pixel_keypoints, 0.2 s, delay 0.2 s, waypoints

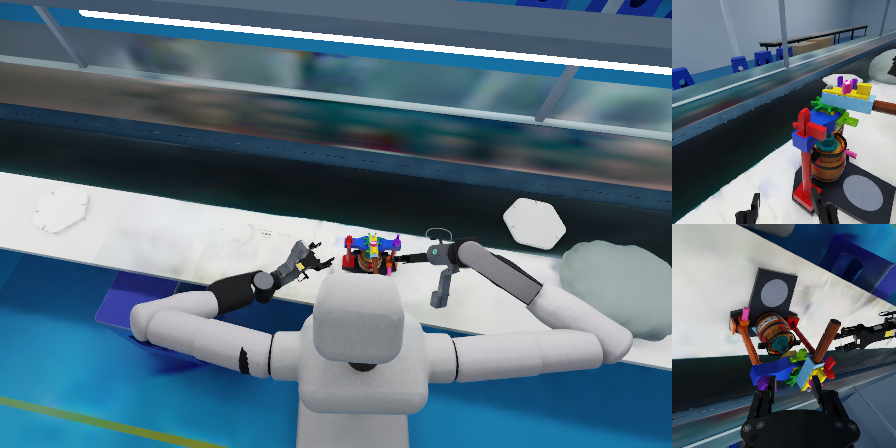R 204 108 1113, -50 12 86, -87 1 -50, 44. L -40 99 1246, 69 -35 63, 64 71 -30, 64. Camera 1297, -2 -47 -88

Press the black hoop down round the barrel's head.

R606560521583543516567554509 L476574523509557507490531512
